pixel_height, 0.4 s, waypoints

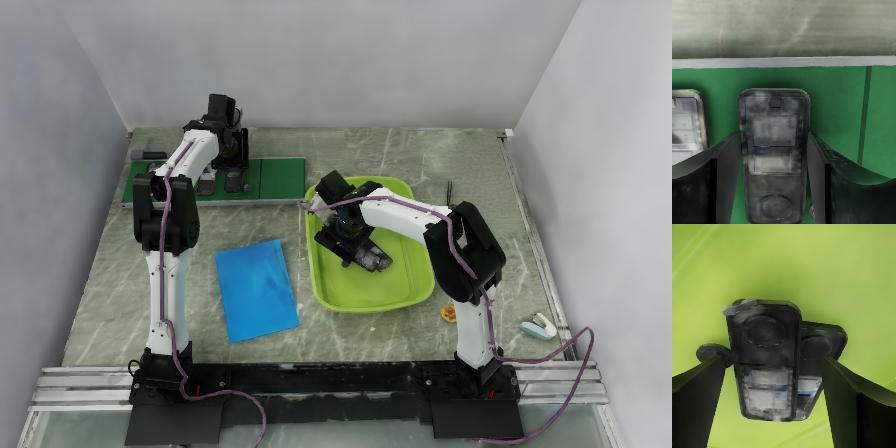R 67 909 504, -10 97 24, 56 -14 82, 68. L -253 888 739, -2 84 54, 100 0 4, 46. Camera 942, 2 85 53, 100 -2 0

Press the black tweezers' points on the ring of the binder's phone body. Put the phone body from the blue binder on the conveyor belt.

R355250028498501500499 L235168044500500500484
